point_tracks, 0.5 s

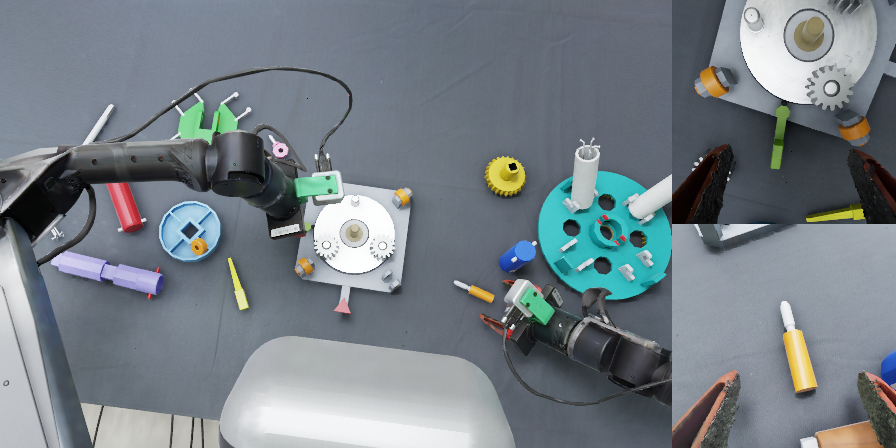R 266 130 991, -61 -28 74, 61 -76 21, 61. L -59 -19 938, 26 21 94, 15 95 -26, 61. Camera 1027, 0 -26 -96
0: (565.6, 334.6, 0.902)
1: (486.2, 323.5, 0.983)
2: (513.8, 284.3, 1.000)
10: (269.3, 191.2, 0.825)
11: (300.8, 237.1, 0.927)
12: (293.8, 187.2, 0.948)

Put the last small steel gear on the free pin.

0: (565.5, 334.5, 0.902)
1: (486.0, 323.6, 0.983)
2: (513.8, 284.2, 1.000)
10: (225.7, 167.4, 0.911)
11: (263.6, 206.9, 1.016)
12: (246.5, 164.3, 1.036)
